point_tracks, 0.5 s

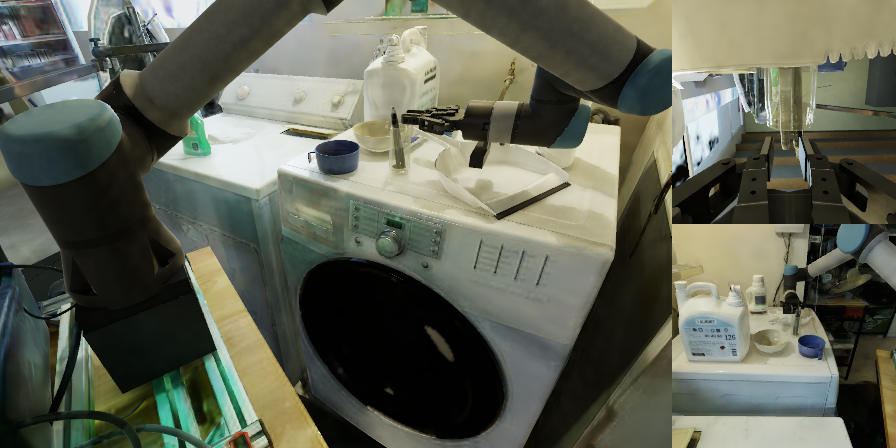R 163 -226 724, -87 -20 45, -49 50 -72, 24. Camera 337, -5 -84 -54
0: (472.8, 120.9, 0.670)
1: (416.4, 114.1, 0.740)
2: (409.6, 119.9, 0.708)

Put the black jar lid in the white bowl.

0: (456.1, 62.9, 0.611)
1: (403.1, 78.6, 0.704)
2: (394.0, 78.7, 0.681)
